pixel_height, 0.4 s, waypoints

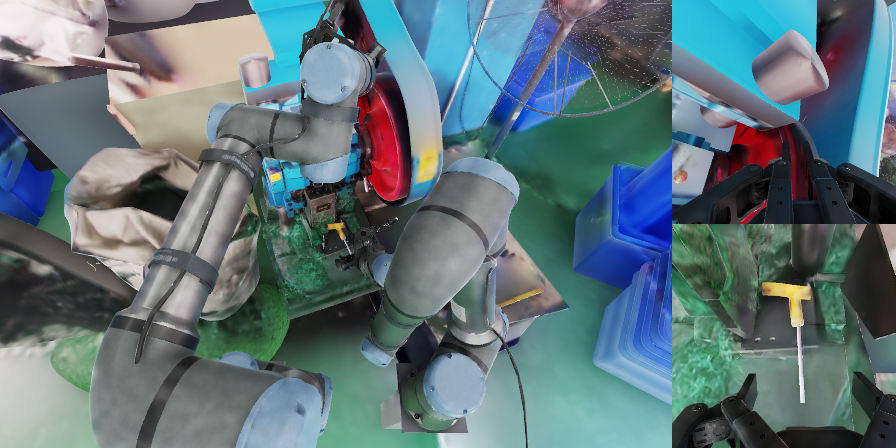R 70 984 515, -22 79 57, 93 0 37, 86. L 69 456 660, 24 56 79, 59 -73 34, 12. Camera 1055, 1 84 54, 100 -1 0

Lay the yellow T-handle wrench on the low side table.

R353255050500500500448 L366076600500500500499
